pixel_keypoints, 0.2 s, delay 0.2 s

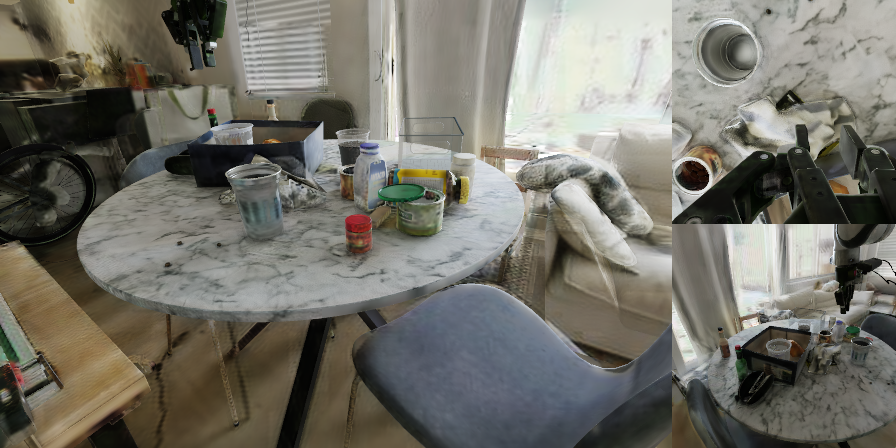R -243 -298 603, 9 94 33, -89 -8 45, 30. Camera 289, -5 -90 -44

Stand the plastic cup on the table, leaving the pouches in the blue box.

R363171558391278593368279580
